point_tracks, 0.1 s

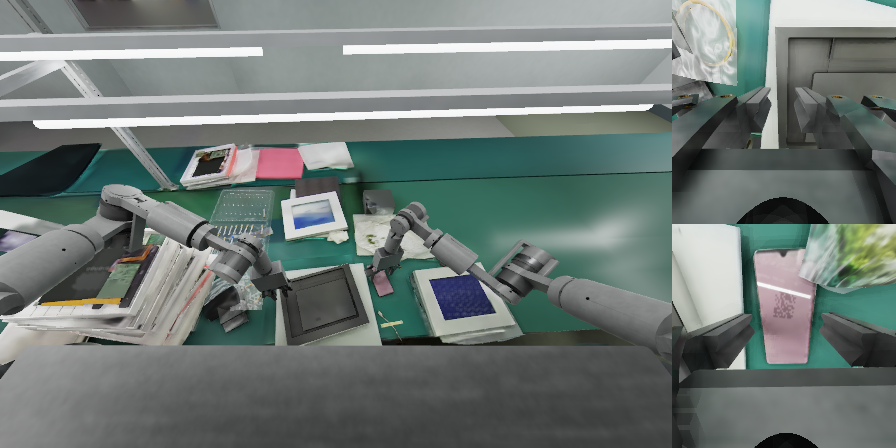R 186 216 915, 0 61 79, 96 -22 18, 72. L -203 257 793, 0 61 79, 96 -22 17, 27. Base. Camera 889, -1 -61 -79
0: (385.5, 261.9, 0.820)
1: (370.1, 278.4, 0.907)
2: (390.3, 272.6, 0.923)
10: (272.4, 281.4, 0.698)
11: (286.5, 292.9, 0.797)
12: (273.6, 296.5, 0.789)
base: (0.000, 0.000, 0.000)

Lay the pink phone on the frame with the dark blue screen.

0: (385.2, 263.2, 0.823)
1: (369.6, 279.7, 0.909)
2: (390.2, 273.7, 0.926)
10: (272.4, 281.3, 0.698)
11: (286.5, 292.9, 0.797)
12: (273.6, 296.4, 0.789)
